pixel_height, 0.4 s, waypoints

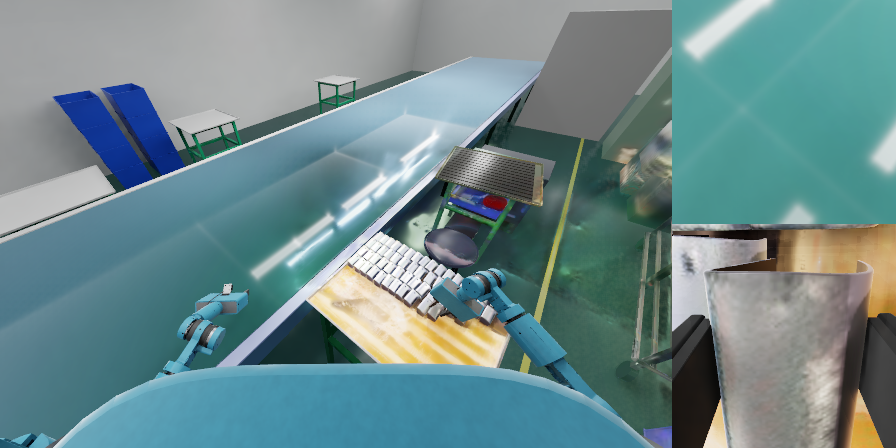R 366 845 419, -20 96 19, 70 28 -66, 40. L -417 809 477, -1 68 74, 100 0 1, 72. Base. Camera 905, -2 68 73, 100 3 0

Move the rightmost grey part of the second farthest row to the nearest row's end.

R437309054500500500496 L237293096500500500500 B500500500
